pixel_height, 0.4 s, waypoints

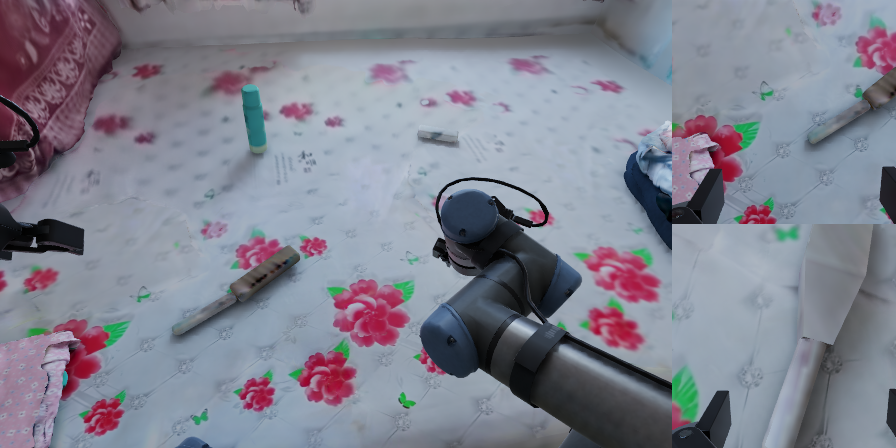R 290 650 466, 34 88 32, 81 -10 -58, 88. L -394 428 336, -5 88 47, 99 0 11, 87. Camera 841, 1 74 68, 100 -2 0

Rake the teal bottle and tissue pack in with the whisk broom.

R462292122516525490500
